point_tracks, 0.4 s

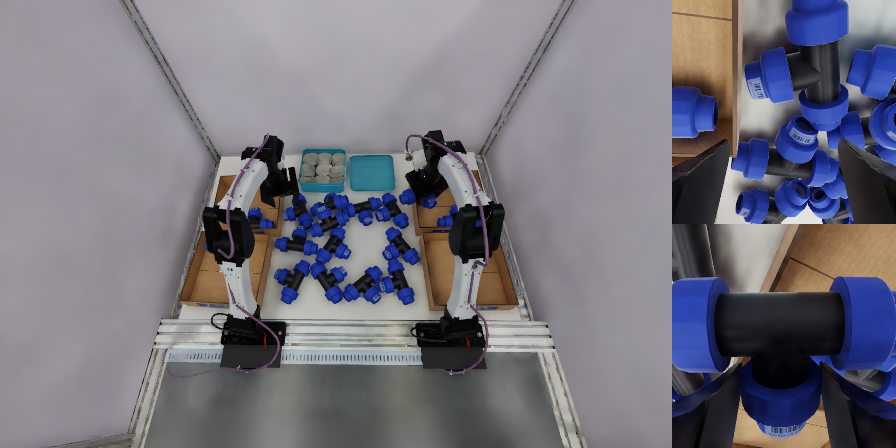R 308 -89 1019, -1 31 95, 90 -40 14, 55. L -178 -82 1040, 10 28 96, 98 -20 -5, 76. Camera 981, -5 -49 -87
0: (437.8, 182.6, 0.905)
1: (416.5, 202.3, 1.014)
2: (435.3, 193.8, 1.025)
10: (274.7, 187.1, 0.925)
11: (298.3, 197.8, 1.037)
12: (271.8, 203.5, 1.042)

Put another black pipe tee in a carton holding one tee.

0: (452.1, 169.6, 0.911)
1: (434.0, 181.5, 1.029)
2: (443.6, 179.9, 1.030)
10: (292.9, 188.3, 0.907)
11: (313.8, 197.5, 1.023)
12: (287.6, 207.0, 1.021)
